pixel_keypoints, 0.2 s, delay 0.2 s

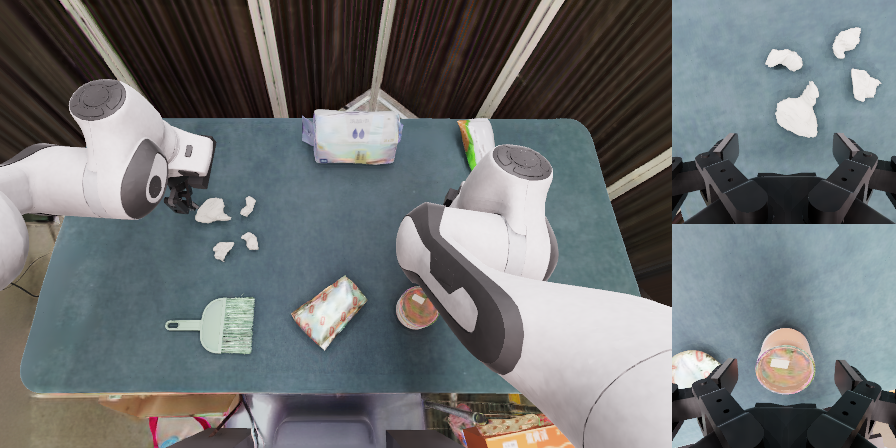R 199 95 708, -7 52 85, 93 35 -14, 85. L -297 -81 773, 1 23 97, -10 97 -23, 85. Camera 833, 1 -38 -93

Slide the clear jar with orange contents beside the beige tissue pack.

done
